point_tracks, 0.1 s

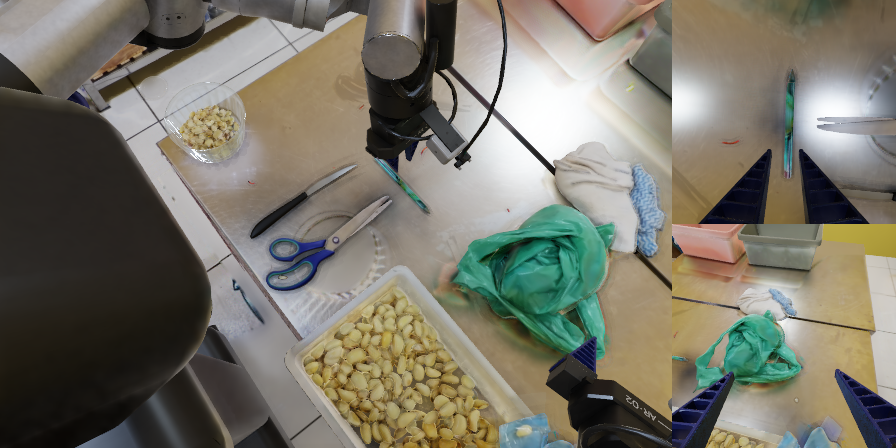R 315 158 510, 51 -42 75, 79 58 -20, 103. L 110 -102 807, 18 51 84, -74 63 -23, 29. Camera 785, 1 -33 -94
0: (632.5, 466.4, 0.420)
1: (585.4, 337.9, 0.523)
2: (693.3, 414.4, 0.497)
10: (397.5, 111.1, 0.706)
11: (392.1, 171.5, 0.801)
12: (413.2, 153.7, 0.813)

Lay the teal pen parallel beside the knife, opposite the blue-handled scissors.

10: (397.2, 112.6, 0.708)
11: (391.8, 172.5, 0.803)
12: (412.4, 155.3, 0.814)
